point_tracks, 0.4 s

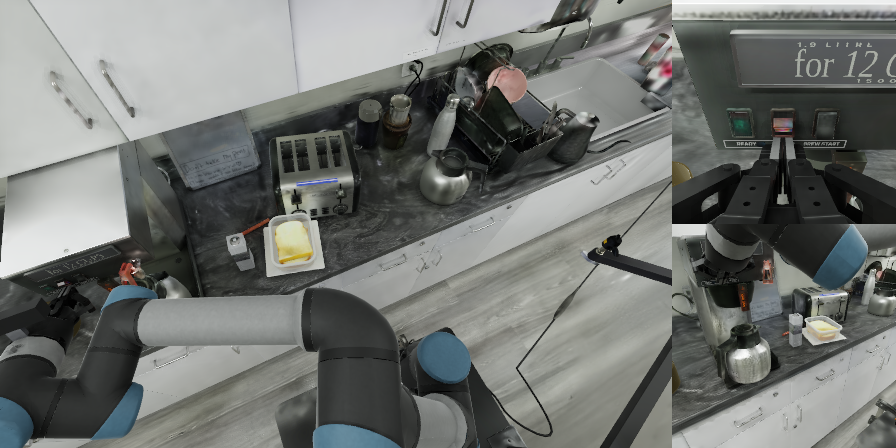R -523 139 655, -34 -42 84, 92 -34 21, 1. Camera 989, 0 -52 -85
0: (44.1, 338.4, 0.554)
1: (61.9, 297.1, 0.653)
2: (73.7, 293.0, 0.658)

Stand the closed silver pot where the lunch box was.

0: (44.4, 345.1, 0.549)
1: (62.5, 302.4, 0.648)
2: (74.0, 298.3, 0.652)
